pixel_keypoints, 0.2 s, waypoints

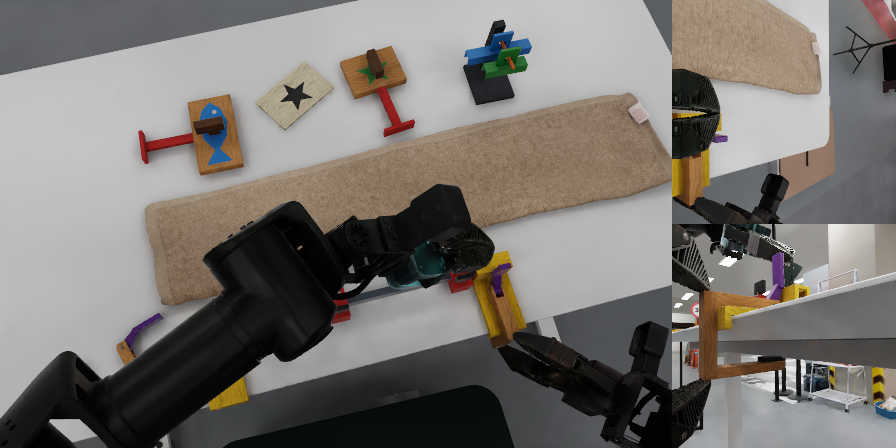R 233 163 869, -87 -47 16, -2 36 93, 81. L 196 31 803, 79 0 61, 25 91 -32, 0. Camera 856, 0 -34 -94

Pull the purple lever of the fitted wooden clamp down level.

R740735500668664523658676479 L591554519656559517651538517
